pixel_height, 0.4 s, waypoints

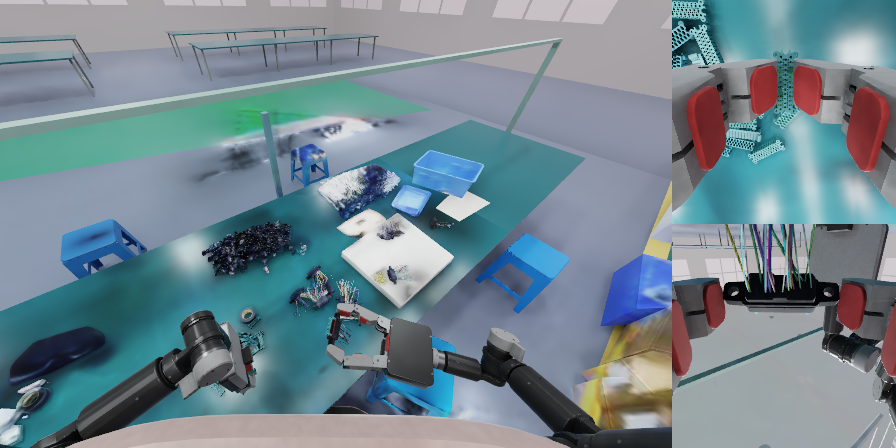R 9 657 246, -97 -4 24, -24 -4 -97, 86. L -267 890 186, 0 100 0, 43 0 -90, 14. Base. Camera 953, 2 70 71, 100 -2 0

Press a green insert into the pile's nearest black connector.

R334329296500500500496 L249375062500500500499 B499509522
